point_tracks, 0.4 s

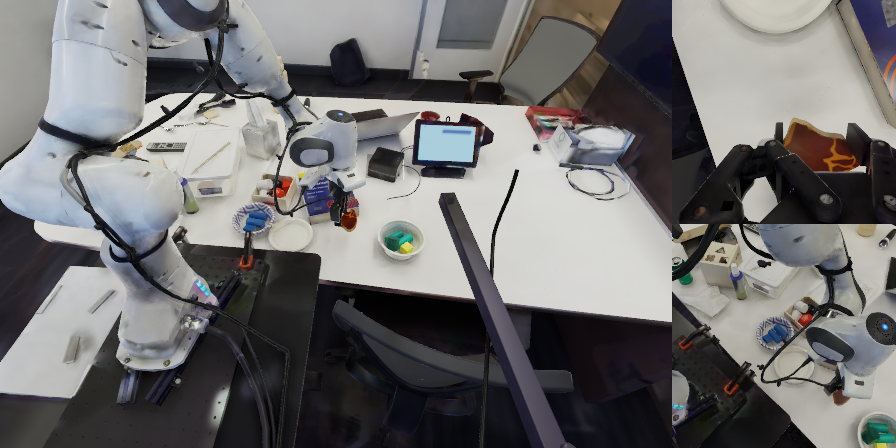R 15 -21 1013, 1 71 70, 30 -67 68, 61. Camera 850, 0 -66 -75
0: (340.9, 187.7, 0.928)
1: (336.9, 225.9, 0.985)
2: (344.3, 209.2, 1.040)

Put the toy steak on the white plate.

0: (313.7, 187.8, 0.935)
1: (310.3, 223.8, 0.999)
2: (321.5, 210.1, 1.042)
